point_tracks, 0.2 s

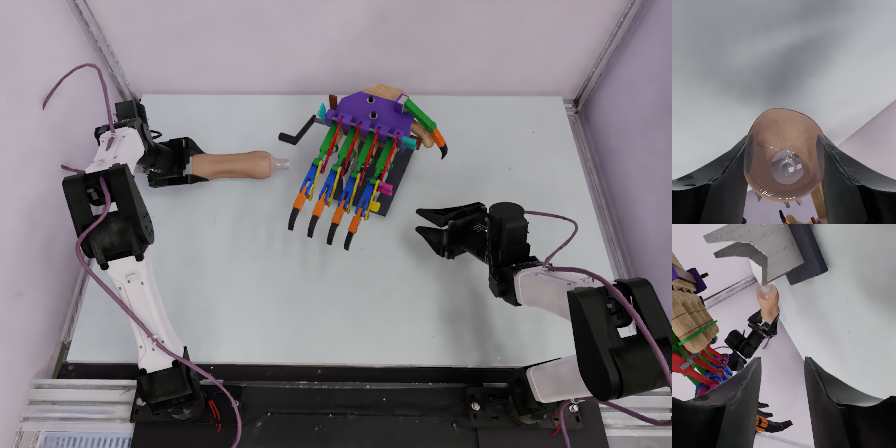R 176 -6 985, -51 -42 75, 3 86 51, 33. L -313 -130 1144, 29 12 95, -4 -99 14, 50. Camera 958, -1 -51 -86
0: (467.3, 248.4, 0.895)
1: (425.4, 209.0, 0.972)
2: (423.9, 232.2, 0.999)
10: (168.7, 154.8, 1.030)
11: (200.4, 153.3, 1.148)
12: (200.5, 182.6, 1.139)

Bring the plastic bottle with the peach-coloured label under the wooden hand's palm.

0: (467.3, 248.4, 0.895)
1: (425.4, 208.8, 0.971)
2: (423.9, 232.2, 0.999)
10: (176.3, 152.4, 1.003)
11: (213.0, 146.3, 1.110)
12: (213.3, 159.3, 1.114)
